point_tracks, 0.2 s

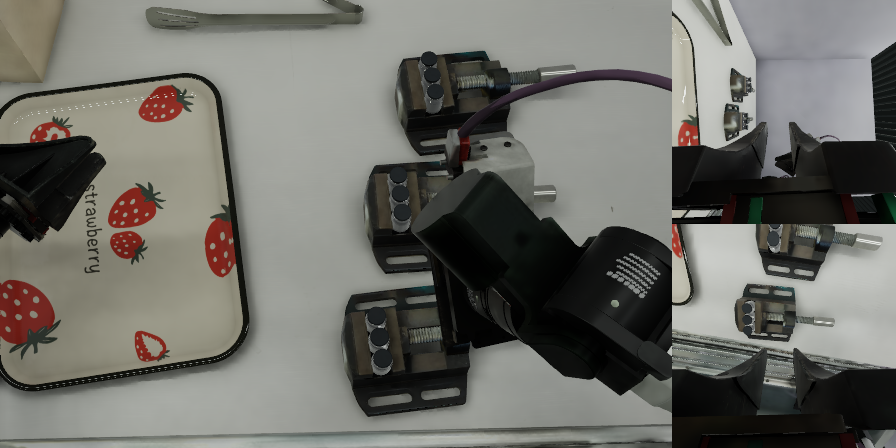R 116 70 702, -14 -9 99, 97 -19 13, 32. L -233 -65 733, 56 -76 32, 1 -38 -92, 25. Camera 857, 2 -37 -93
0: (518.4, 334.8, 0.584)
1: (439.2, 310.2, 0.699)
2: (496.2, 298.2, 0.705)
10: (-10.0, 254.3, 0.695)
11: (74.7, 141.3, 0.712)
12: (88.7, 163.9, 0.754)

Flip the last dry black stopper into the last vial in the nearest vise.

done
